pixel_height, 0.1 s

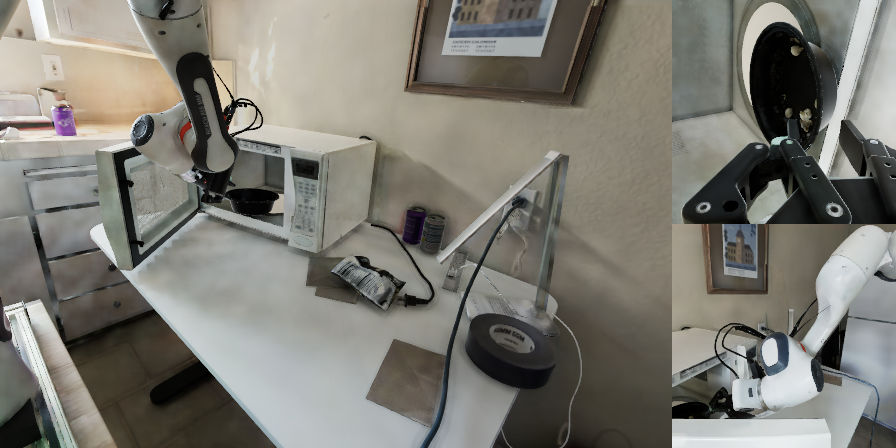R -302 303 967, 27 58 77, -17 82 -55, 39. Camera 461, 3 37 93, 100 -8 0

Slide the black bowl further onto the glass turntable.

R229190159501497502501
